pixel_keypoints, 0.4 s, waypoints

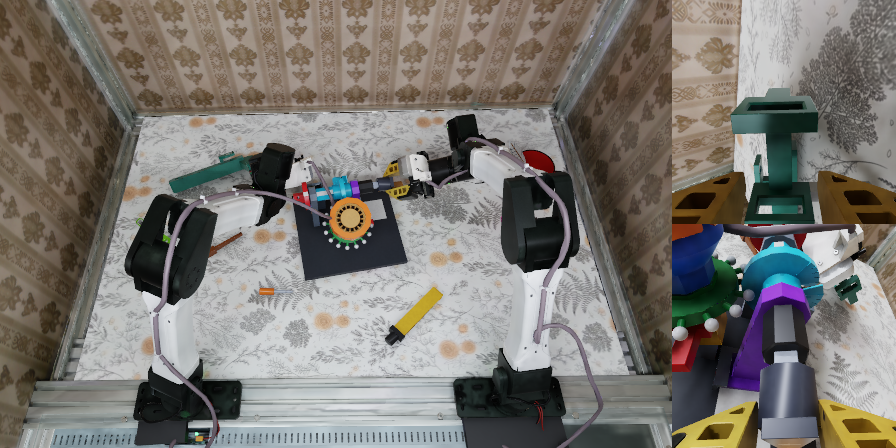R 117 -89 1029, -91 18 37, -15 -98 11, 28. L -162 -128 1098, -20 -41 89, 24 86 45, 35. Camera 965, -2 -50 -87

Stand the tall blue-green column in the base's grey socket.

R594423491541458487537430486 L434444500434432499427404501
